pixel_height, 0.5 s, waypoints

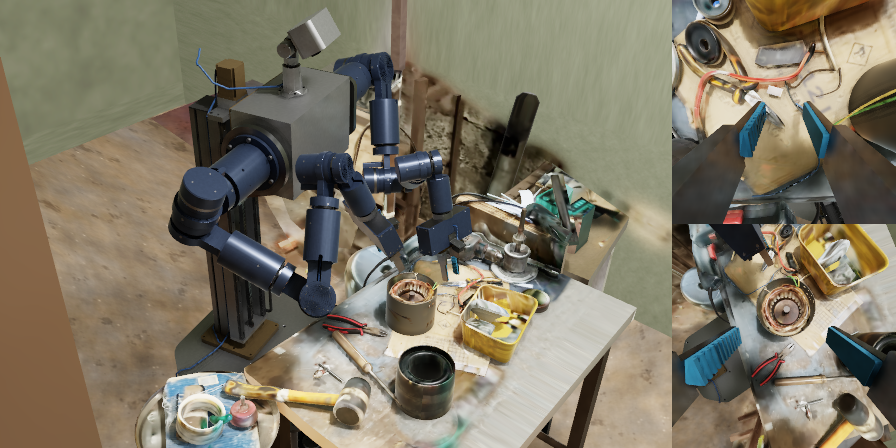R 127 1076 1437, 37 91 20, 47 0 -88, 81. L 299 1235 1580, 18 96 -23, -73 -3 -68, 36. Base. Head 5 58. Camera 1295, 0 56 83, 100 0 0

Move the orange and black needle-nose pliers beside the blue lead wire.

R390257219500500500499 L455268062503436500499 B500500500 E499499
